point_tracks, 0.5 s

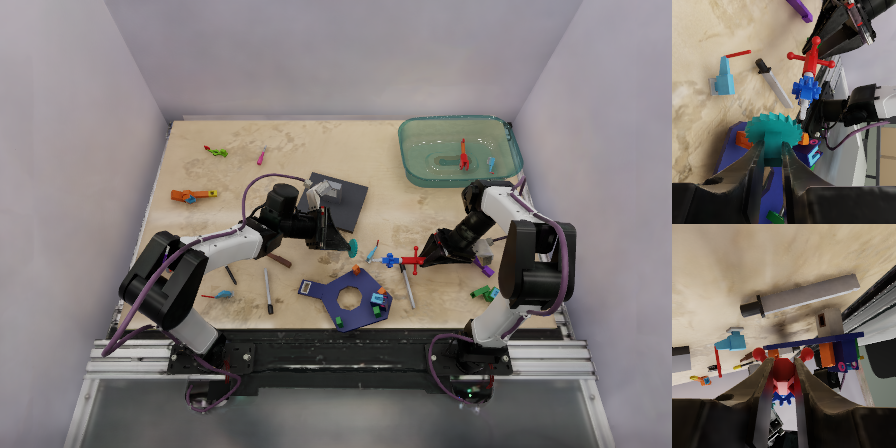R 224 93 947, -43 65 63, 13 73 -67, 18. L 21 52 921, 91 9 40, 40 -7 -91, 14. Camera 954, 0 -48 -87
0: (455.2, 230.2, 0.871)
1: (423.2, 255.0, 0.959)
2: (427.5, 267.1, 0.934)
10: (297.6, 241.8, 0.874)
11: (347.5, 245.0, 0.906)
12: (341.7, 245.3, 0.937)

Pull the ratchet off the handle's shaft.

0: (420.8, 212.5, 0.868)
1: (394.3, 244.0, 0.947)
2: (397.9, 250.0, 0.935)
10: (275.7, 216.9, 0.858)
11: (319.0, 223.0, 0.931)
12: (313.9, 224.3, 0.945)
